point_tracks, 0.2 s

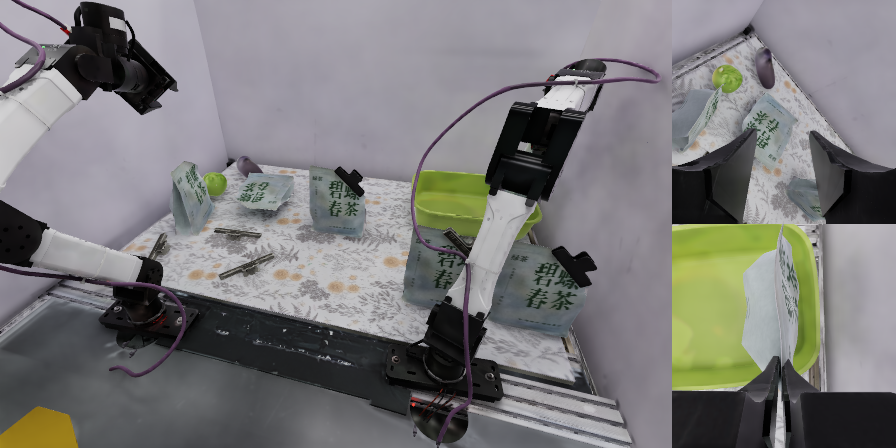R 503 -172 815, 23 14 96, 95 17 -25, 1. L -378 -284 708, -17 -34 93, 75 -65 -9, 48. Camera 576, -1 -82 -57
0: (557.1, 136.1, 0.699)
1: (531.9, 154.9, 0.817)
2: (541.1, 155.8, 0.812)
10: (141.9, 91.5, 0.597)
11: (173.7, 83.1, 0.704)
12: (151.9, 104.5, 0.711)

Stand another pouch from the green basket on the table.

0: (562.5, 118.5, 0.675)
1: (537.0, 140.5, 0.793)
2: (546.2, 141.4, 0.788)
10: (162.0, 123.1, 0.630)
11: (203.8, 127.0, 0.747)
12: (176.8, 137.4, 0.750)
